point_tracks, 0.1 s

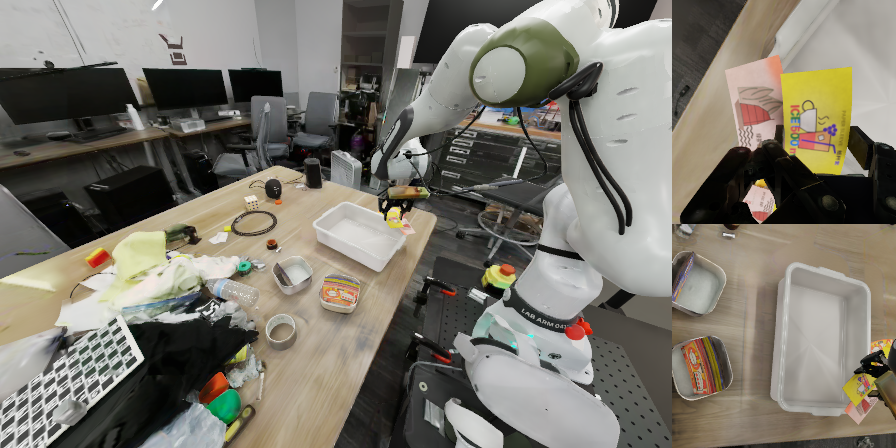R 240 -23 936, -1 82 57, -100 2 -4, 58. Camera 657, 3 -81 -59
0: (397.3, 193.0, 0.867)
1: (401.8, 218.3, 0.937)
2: (383.4, 218.6, 0.934)

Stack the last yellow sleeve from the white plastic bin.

0: (411.3, 194.9, 0.864)
1: (411.9, 219.5, 0.939)
2: (397.3, 220.4, 0.930)
